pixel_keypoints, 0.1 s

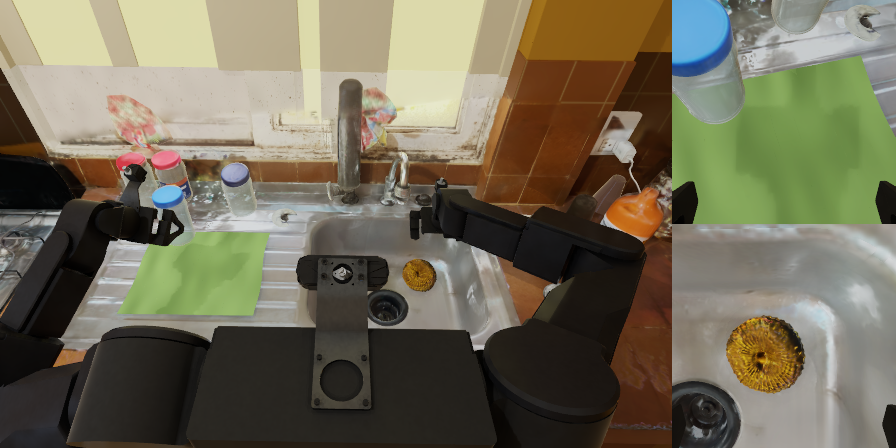R 248 30 1027, 2 45 89, 100 2 -4, 99. L -354 4 839, 26 8 96, 95 13 -27, 90. Camera 907, 1 -72 -69

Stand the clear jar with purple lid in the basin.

R625468474587502478639504478 L285473512352487513306479510
